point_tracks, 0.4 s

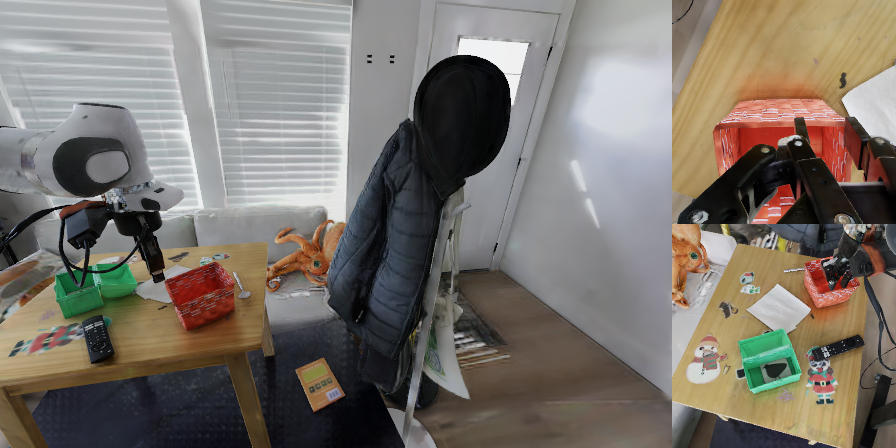R -403 110 606, -6 88 47, -68 -38 63, 32. Camera 478, 1 -92 -39
0: (141.1, 226.0, 0.549)
1: (159.2, 278.9, 0.589)
2: (153.2, 267.4, 0.622)

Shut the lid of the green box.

0: (152.8, 218.6, 0.625)
1: (145.6, 270.2, 0.633)
2: (140.8, 260.0, 0.665)
